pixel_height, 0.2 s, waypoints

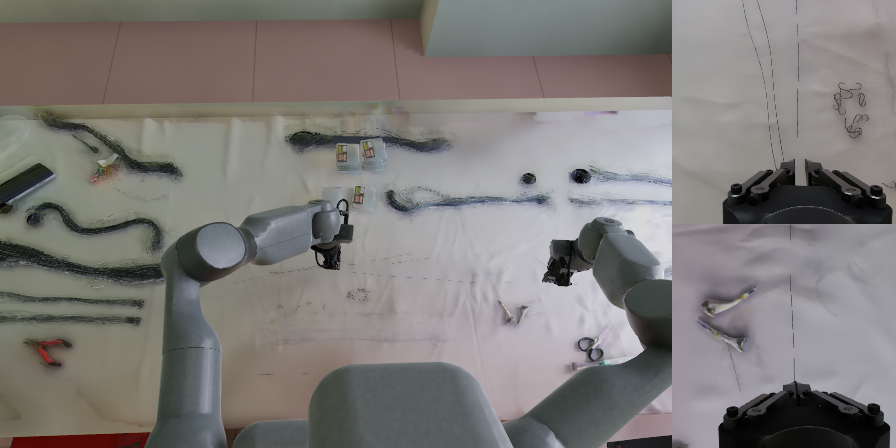R 600 1249 411, -1 100 0, 6 0 100, 0. L 28 1268 457, 20 98 -2, -9 0 -100, 13. Camera 1312, 2 91 42, 100 -2 0

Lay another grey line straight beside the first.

R544281063500500500500 L349270025501499499501
